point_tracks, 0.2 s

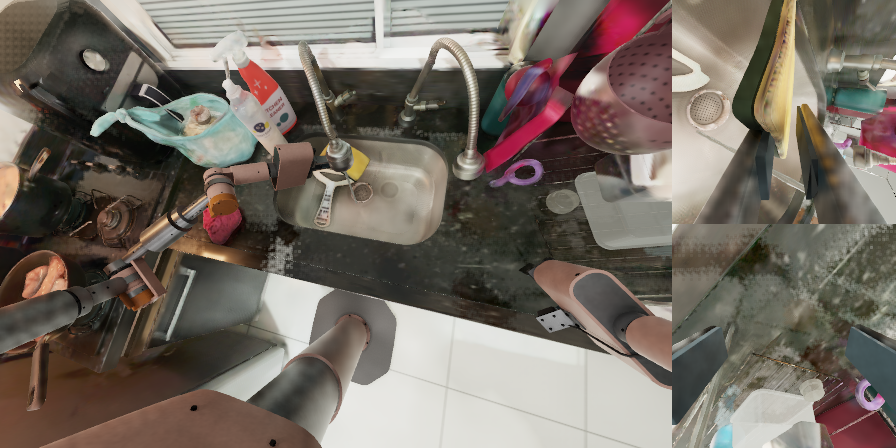R 370 113 414, 26 -2 97, -64 -75 16, 78. L -13 -172 650, 88 -24 42, 30 -41 -86, 13. Camera 752, -20 -25 -95
0: (605.0, 314.9, 0.298)
1: (569.5, 311.0, 0.406)
2: (526.0, 266.4, 0.422)
10: (289.6, 167.6, 0.600)
11: (333.2, 157.4, 0.636)
12: (329.8, 165.1, 0.664)

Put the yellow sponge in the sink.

0: (606.4, 316.7, 0.297)
1: (570.5, 312.3, 0.406)
2: (526.9, 267.6, 0.421)
10: (289.4, 167.8, 0.602)
11: (332.2, 159.3, 0.643)
12: (330.2, 163.9, 0.660)
